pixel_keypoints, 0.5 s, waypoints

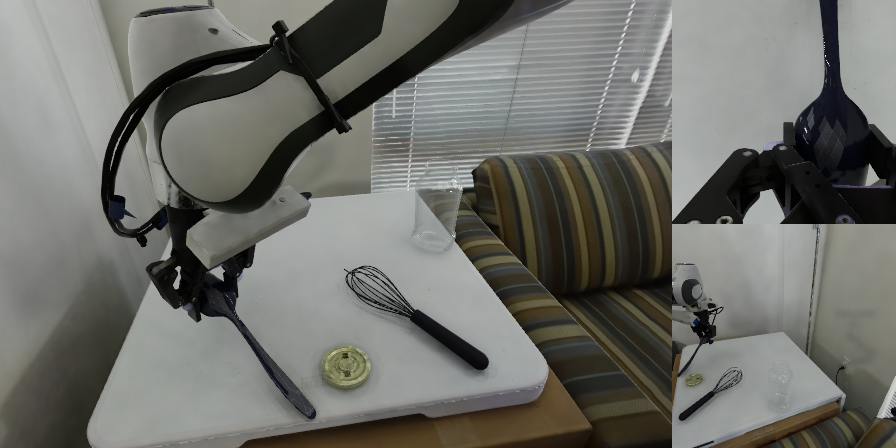R -164 104 514, -7 84 54, -64 38 -67, 54. Camera 433, -3 -87 -50

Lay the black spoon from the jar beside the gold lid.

R378579565392657544373677600
